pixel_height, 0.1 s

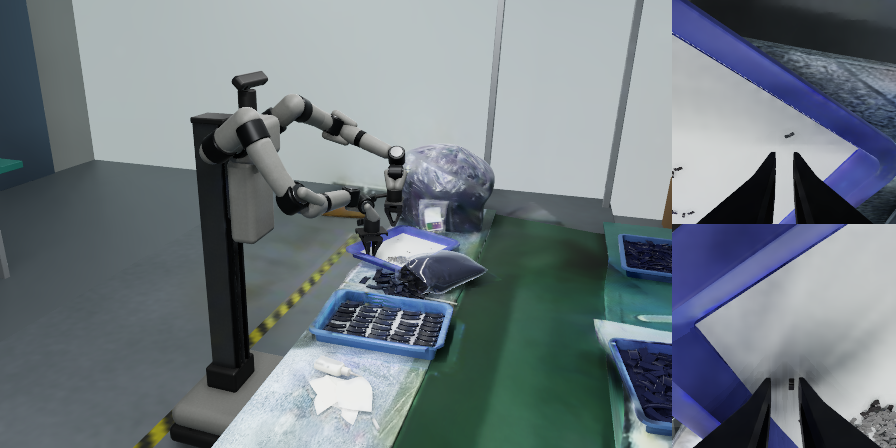R 122 815 1922, -1 100 -1, 96 2 26, 17. L 216 760 2093, 0 100 0, 17 -1 99, 11. Camera 836, 0 34 94, 100 0 0

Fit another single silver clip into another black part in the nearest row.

R371254020500500499501 L394223078500500501501
